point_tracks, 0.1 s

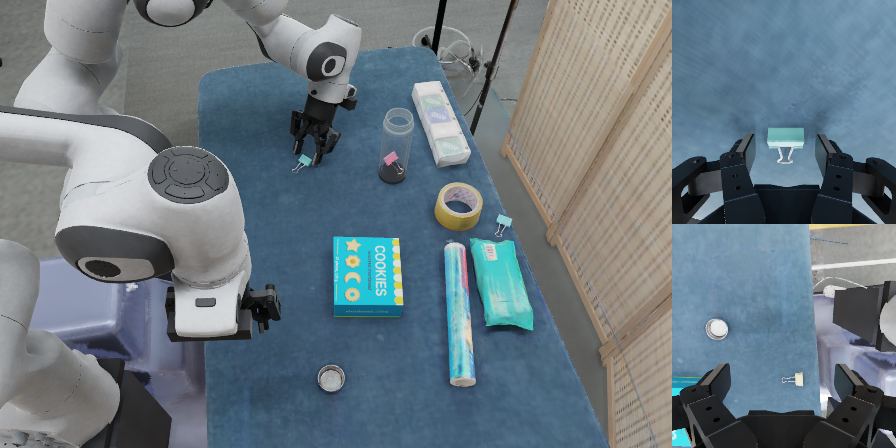R -151 145 752, -5 58 81, -100 2 -7, 85. L -71 -174 1318, -29 80 52, 77 52 -37, 50. Camera 999, 0 -58 -82
0: (218.0, 285.0, 0.654)
1: (266.6, 325.4, 0.755)
2: (191.5, 327.8, 0.748)
10: (320.4, 109.4, 1.256)
11: (318.0, 160.4, 1.305)
12: (296.7, 147.2, 1.331)

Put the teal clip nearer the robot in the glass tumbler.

10: (320.4, 109.4, 1.256)
11: (311.8, 156.6, 1.313)
12: (302.7, 150.9, 1.324)
